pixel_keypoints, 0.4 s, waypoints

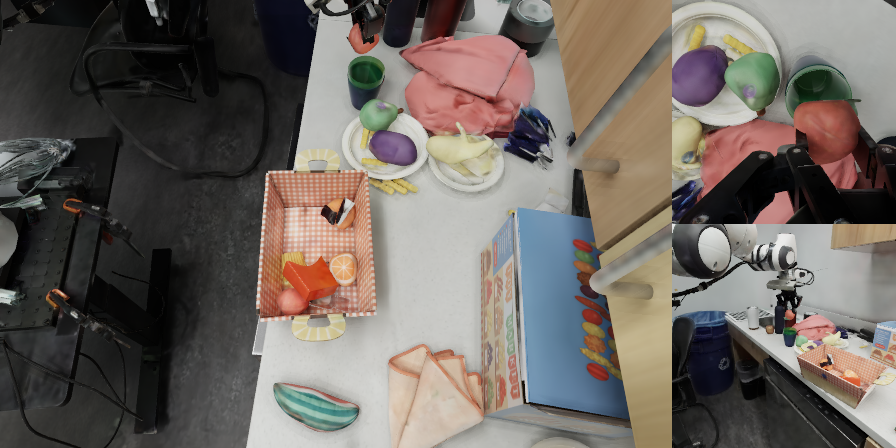R 49 -347 795, 15 35 92, -38 -84 38, 38. Camera 749, 2 -46 -89

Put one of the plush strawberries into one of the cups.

R527131519537215523533204506
